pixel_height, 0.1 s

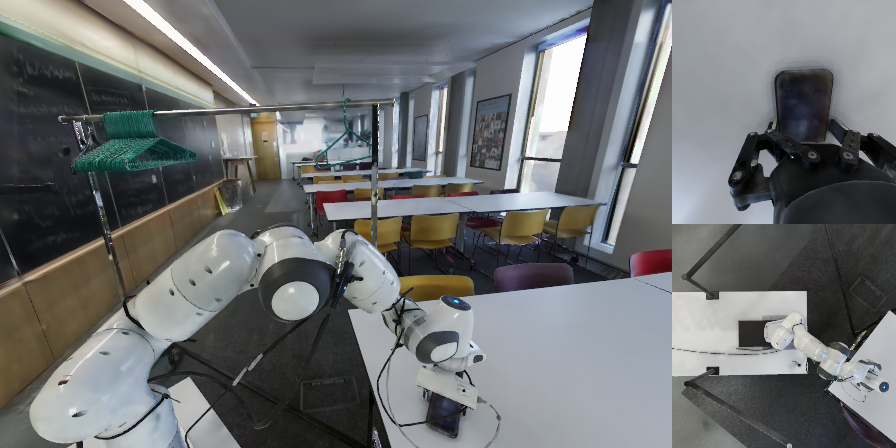R 280 721 584, 0 100 1, -86 0 52, 88. Camera 721, -1 29 96, 100 3 0

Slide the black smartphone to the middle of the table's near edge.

R433404005498509501500
